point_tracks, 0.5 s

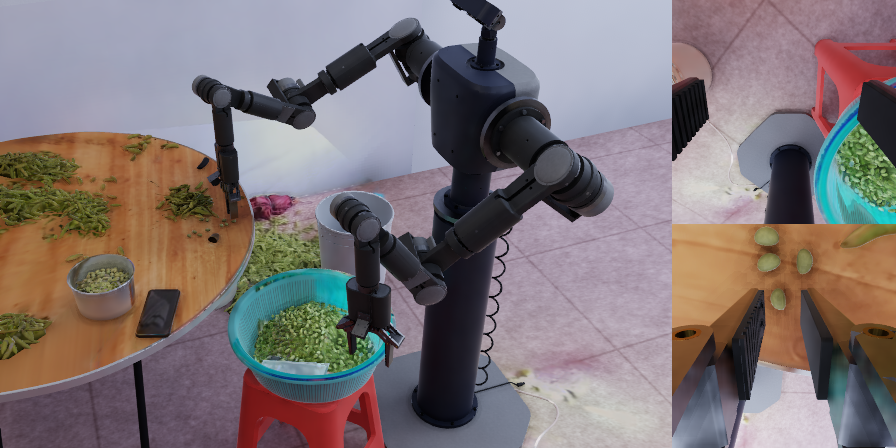R -280 -36 2037, 1 83 56, -40 -51 76, 20. L 73 281 1585, 5 82 57, -88 -23 41, 75. Camera 1157, 0 -83 -56
0: (228.3, 172.3, 1.970)
1: (234.6, 214.5, 2.022)
2: (230.2, 207.2, 2.052)
10: (369.4, 314.7, 1.518)
11: (350.9, 351.1, 1.605)
12: (391.5, 364.7, 1.566)

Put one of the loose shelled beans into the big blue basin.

0: (227.3, 173.9, 1.971)
1: (233.7, 216.1, 2.023)
2: (229.2, 208.5, 2.054)
10: (369.4, 314.6, 1.518)
11: (350.9, 351.0, 1.605)
12: (391.5, 364.6, 1.566)
